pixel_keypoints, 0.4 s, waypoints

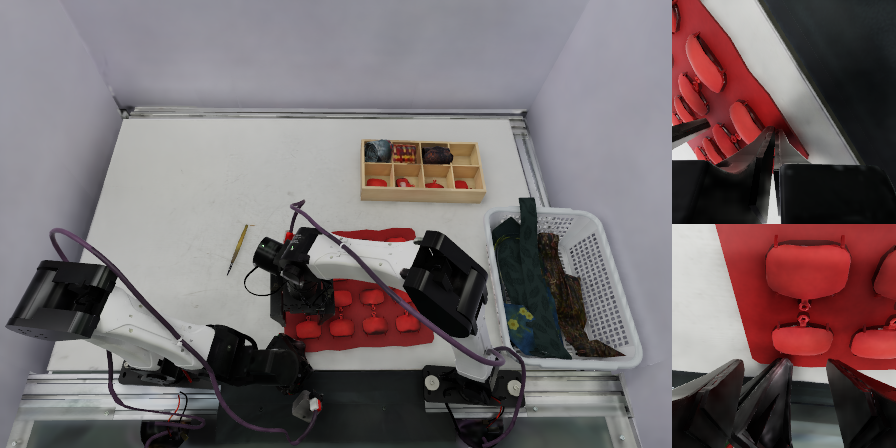R -71 197 923, -8 48 87, 99 -2 10, 65. L -74 258 923, 58 17 79, -54 81 23, 0. Camera 944, 1 -51 -86

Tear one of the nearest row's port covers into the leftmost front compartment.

R469614514451644514488640511 L416691510453694510459683511
